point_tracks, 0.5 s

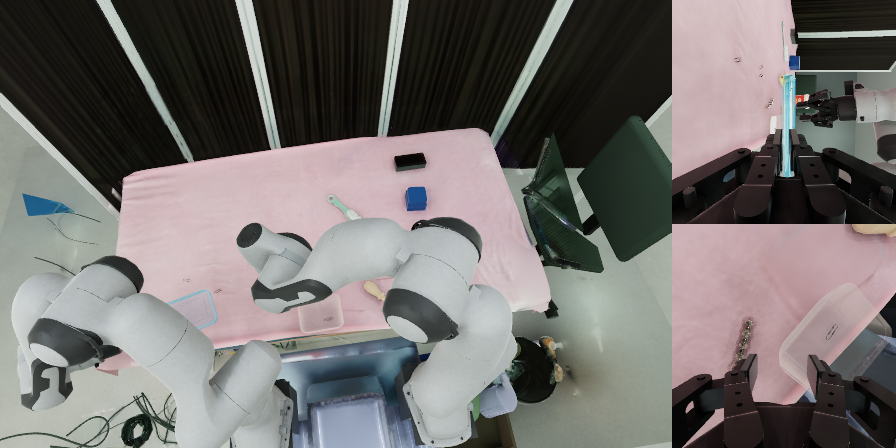R -118 199 1185, 25 53 81, 75 43 -51, 44. L -503 289 1142, 91 -28 32, 12 -53 -84, 7. Camera 1243, -2 -48 -88
0: (281.4, 274.0, 1.088)
1: (288.5, 286.1, 1.201)
2: (303.6, 297.2, 1.169)
10: (113.5, 341.7, 1.105)
11: (158.0, 324.3, 1.131)
12: (160.3, 327.3, 1.154)

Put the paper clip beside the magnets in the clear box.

0: (269.0, 270.3, 1.105)
1: (272.1, 284.1, 1.216)
2: (291.7, 287.2, 1.199)
10: (113.5, 341.8, 1.104)
11: (158.3, 324.8, 1.134)
12: (160.0, 327.0, 1.151)
